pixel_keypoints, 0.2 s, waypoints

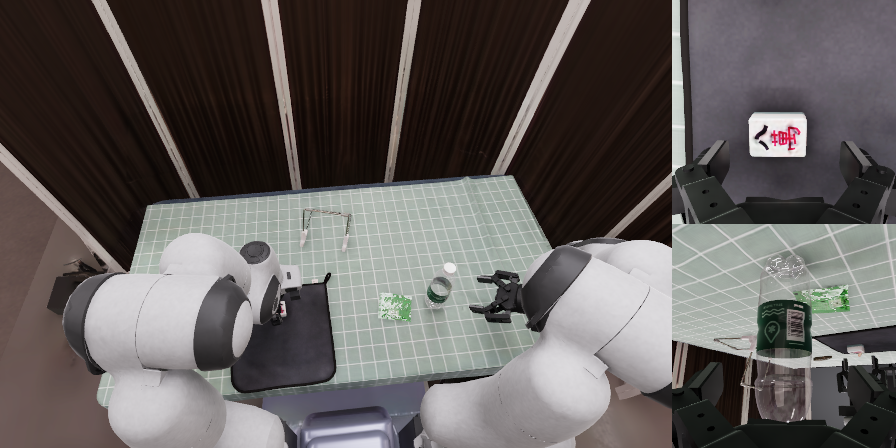R 381 188 1025, -78 0 63, -42 75 -52, 85. L -174 245 1113, 2 56 83, 18 81 -55, 76. Camera 1101, -2 -57 -82

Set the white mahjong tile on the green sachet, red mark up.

R687611500643582498635626502 L438599521446650515443602520
